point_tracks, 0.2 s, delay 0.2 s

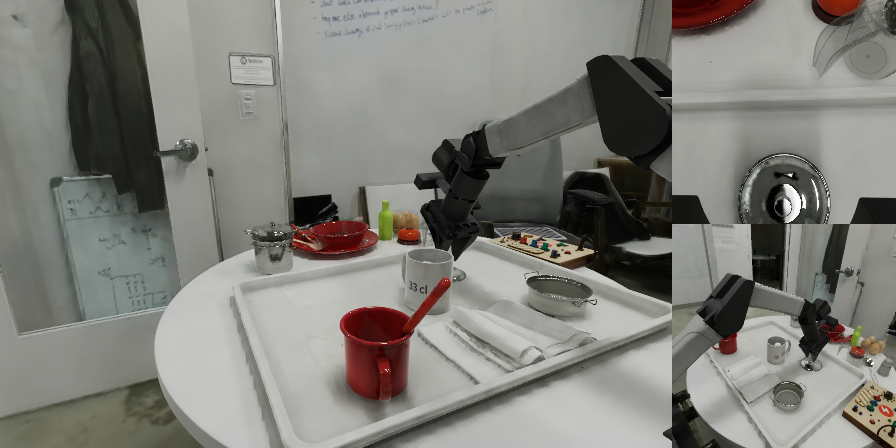R 242 71 762, -16 73 67, 93 -11 35, 35. Camera 316, -3 -97 -25
0: (472.2, 215.6, 0.682)
1: (438.0, 259.0, 0.752)
2: (459.1, 255.3, 0.771)

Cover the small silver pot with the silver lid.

0: (468.1, 221.6, 0.693)
1: (435.1, 263.5, 0.764)
2: (455.8, 259.7, 0.783)
